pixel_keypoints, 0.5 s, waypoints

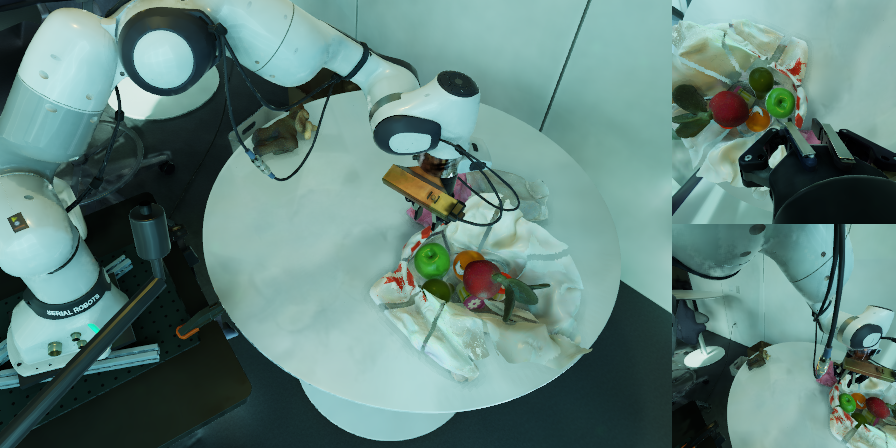R 190 -9 1109, -1 62 78, -76 -51 40, 40. Camera 999, 0 -64 -77

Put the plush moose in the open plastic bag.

R530347595545425577510392594
